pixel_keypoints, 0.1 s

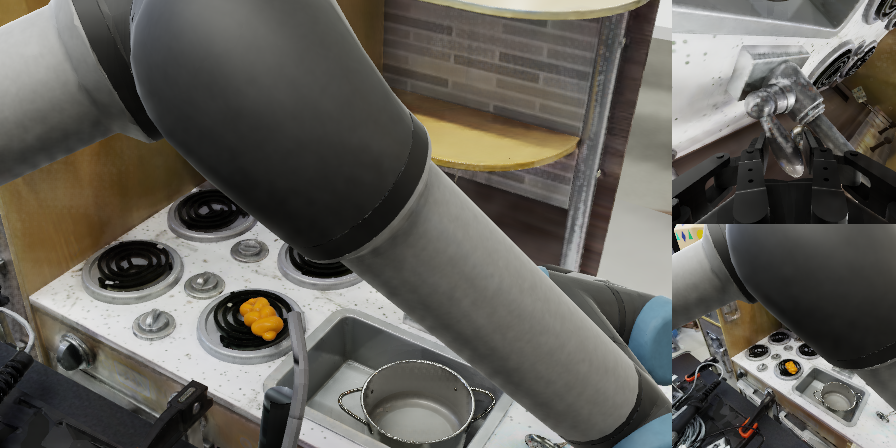R 179 64 992, -38 -14 92, -78 -49 -39, 31. Camera 693, 0 -83 -56

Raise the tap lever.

R715609496670592497637560495
